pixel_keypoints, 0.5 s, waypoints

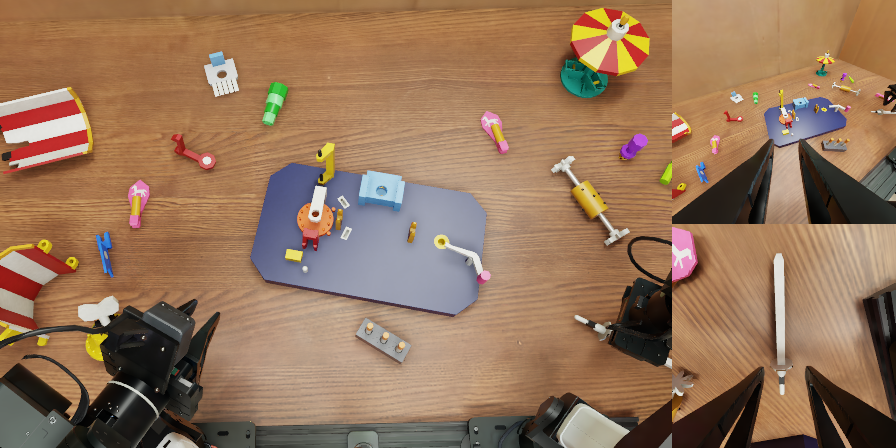R 417 158 824, 5 36 93, -46 83 -30, 43. L -145 100 608, 43 -63 65, 88 45 -15, 26. Camera 886, 0 -33 -94

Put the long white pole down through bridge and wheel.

R824635508794631507779693506 L291779500382653501350626500
